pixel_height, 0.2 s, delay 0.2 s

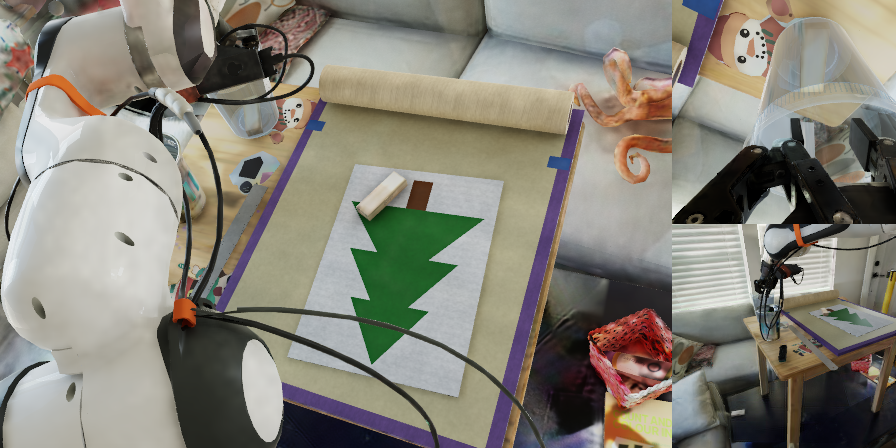R -304 606 696, -5 91 40, -99 0 -13, 40. Camera 724, -19 82 54, 97 22 0

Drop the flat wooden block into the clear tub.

R220057155500500500499
